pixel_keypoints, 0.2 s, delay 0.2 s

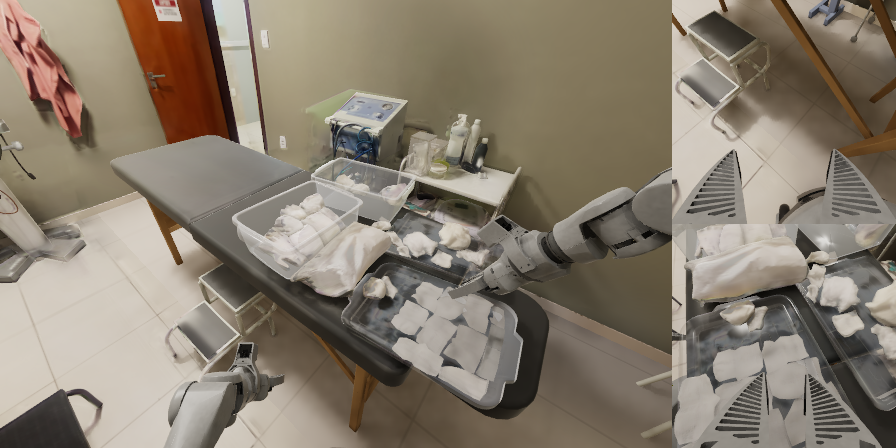R 306 157 660, -27 48 83, 83 -32 46, 49. L -222 458 802, -2 42 91, 100 -1 3, 119. Base. Camera 648, 2 -81 -59

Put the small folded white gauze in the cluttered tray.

R663572500615606497634586502 B520498515
